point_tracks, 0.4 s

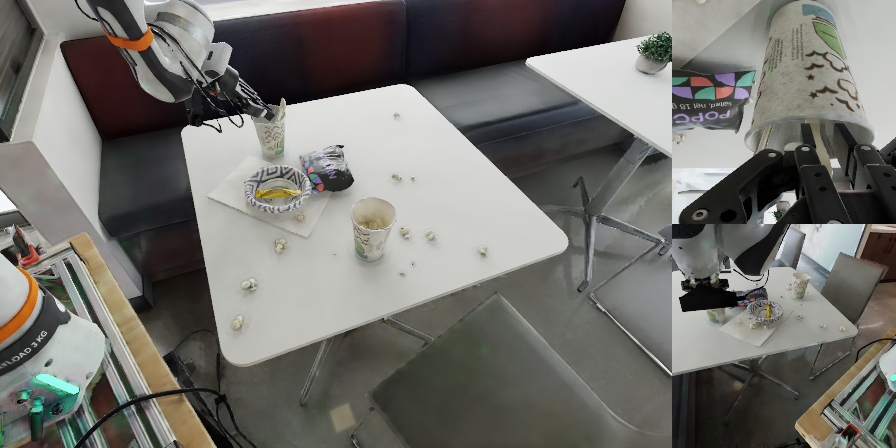R -173 -281 927, 62 31 72, -35 -70 62, 21. Camera 624, 1 -66 -75
0: (227.6, 84.9, 0.841)
1: (269.3, 116.8, 0.914)
2: (265.4, 108.5, 0.939)

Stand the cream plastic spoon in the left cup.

0: (203.9, 53.1, 0.773)
1: (251.3, 90.0, 0.846)
2: (247.5, 81.9, 0.871)
